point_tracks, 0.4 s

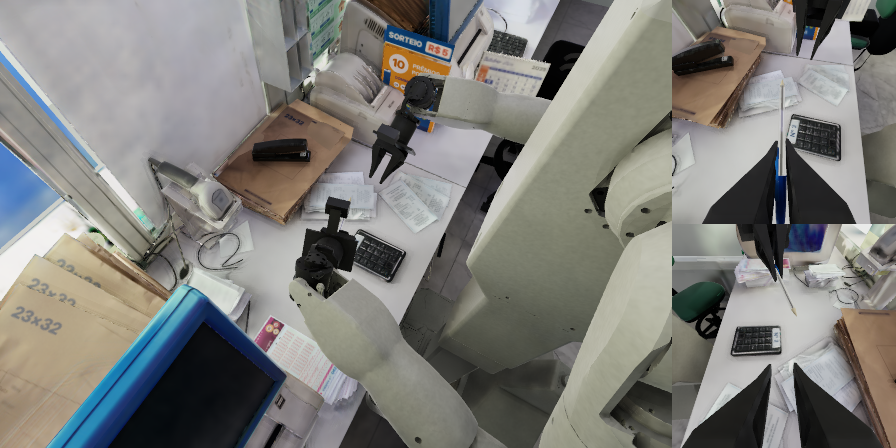R 98 -114 872, -45 88 15, -83 -48 28, 26. L 5 23 786, 21 -32 92, 96 24 -14, 9. Camera 843, -1 -52 -86
0: (401.4, 130.3, 0.855)
1: (385.6, 180.6, 0.866)
2: (369.1, 172.2, 0.879)
10: (324.9, 257.4, 0.675)
11: (344.9, 236.5, 0.784)
12: (331.9, 233.2, 0.788)

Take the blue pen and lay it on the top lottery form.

0: (428.6, 147.4, 0.872)
1: (408.7, 195.2, 0.888)
2: (393.2, 185.3, 0.905)
10: (332.5, 274.5, 0.661)
11: (341.7, 248.2, 0.773)
12: (332.3, 247.5, 0.774)
